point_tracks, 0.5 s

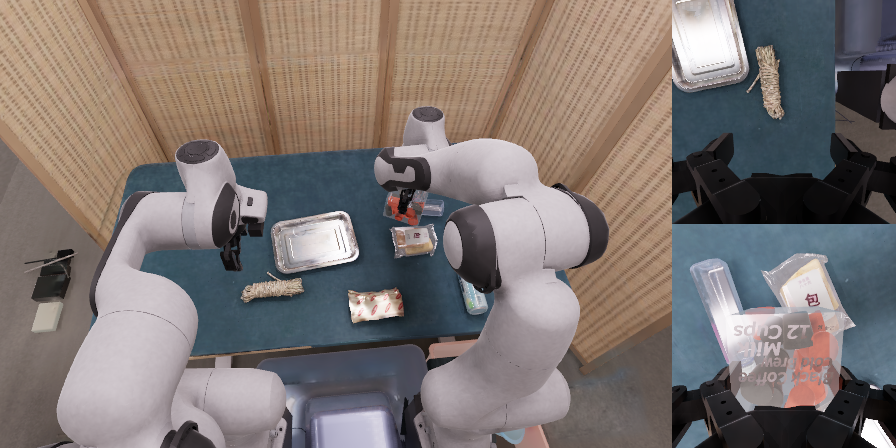R 204 -69 1202, 0 54 84, -36 78 -51, 75. L -219 60 950, 2 55 84, 1 84 -55, 85. Camera 1130, -1 -54 -84
0: (413.0, 173.5, 1.101)
1: (410.9, 188.2, 1.226)
2: (401.9, 212.8, 1.178)
10: (227.8, 221.2, 0.850)
11: (237.4, 270.8, 0.921)
12: (243.0, 230.9, 0.979)

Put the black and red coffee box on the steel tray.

0: (350.2, 187.4, 1.092)
1: (349.8, 205.4, 1.208)
2: (349.6, 221.2, 1.178)
